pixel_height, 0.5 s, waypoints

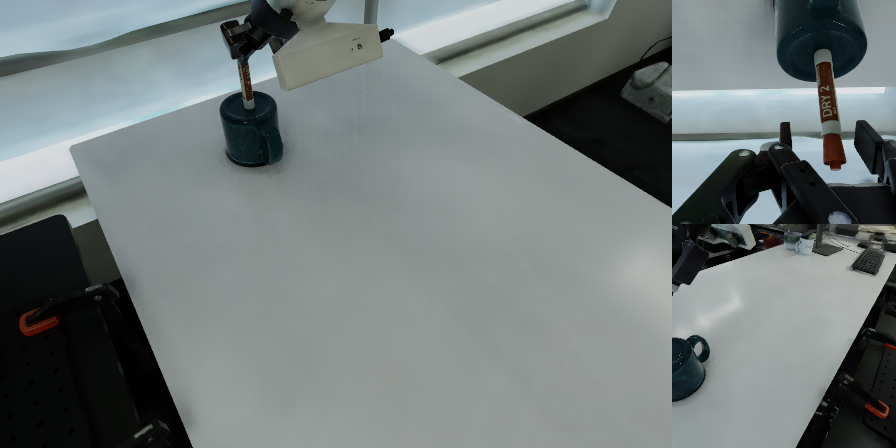R -107 307 603, -39 73 56, -82 1 -58, 50. Camera 506, 1 75 66, 100 -2 0

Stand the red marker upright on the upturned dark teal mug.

R257038232497499500501
